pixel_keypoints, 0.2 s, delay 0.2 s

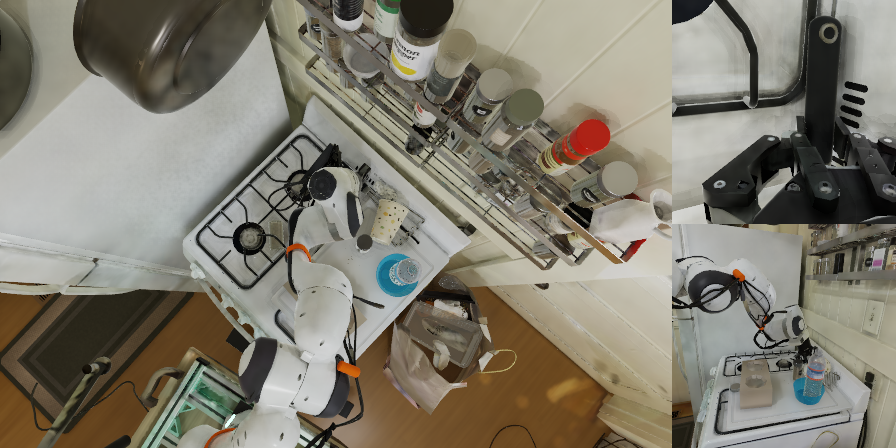R 70 -118 1400, 30 -9 95, 62 -73 -26, 27. Camera 1422, 0 -16 -99

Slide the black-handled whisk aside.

R516449492523451491528444496
